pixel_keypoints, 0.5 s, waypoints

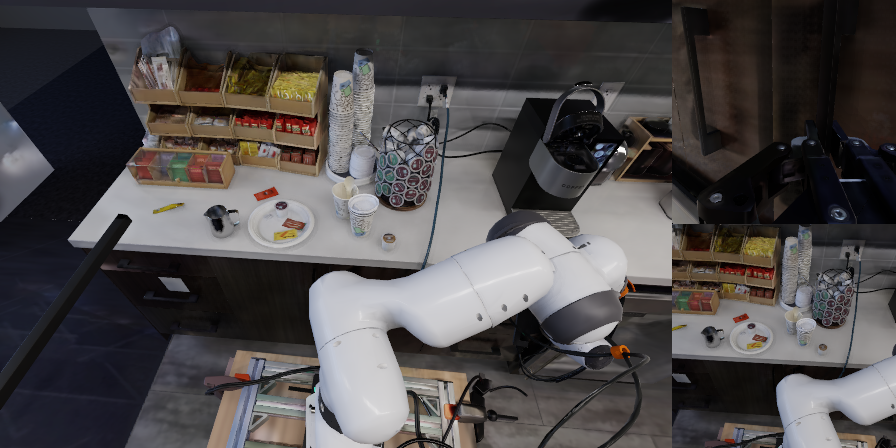R 619 252 1087, 6 -15 99, 6 -99 -15, 15. Camera 852, 0 -67 -74

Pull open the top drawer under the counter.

R720691424696664432698655434
